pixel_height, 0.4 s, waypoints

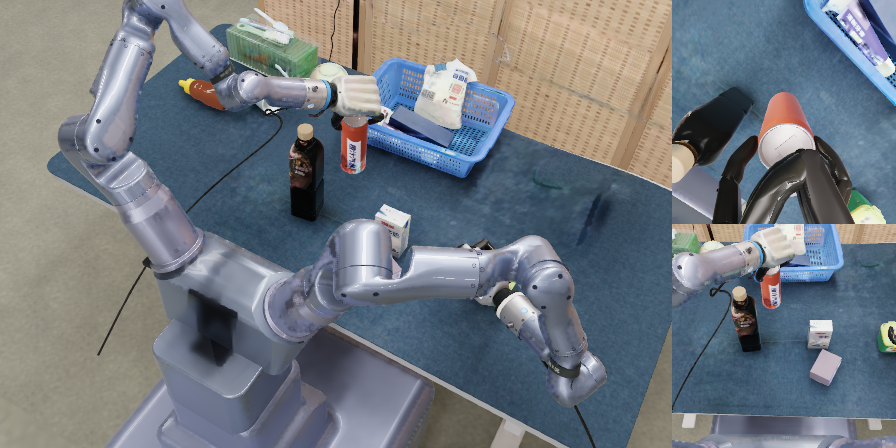R 288 1050 799, 35 71 61, -86 0 51, 89, tips -37 80 129, -49 152 135, -46 76 90, -56 72 72, -63 75 50. L 37 977 1094, 0 100 1, 98 0 22, 55, tips 26 89 121, 47 133 137, 39 78 83, 46 79 64, 56 80 46. Camera 1207, 0 77 64, 100 0 0

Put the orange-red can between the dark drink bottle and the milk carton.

R489258158500500500507i500500500 L351168186498549501454t500500500i500500500r500500500
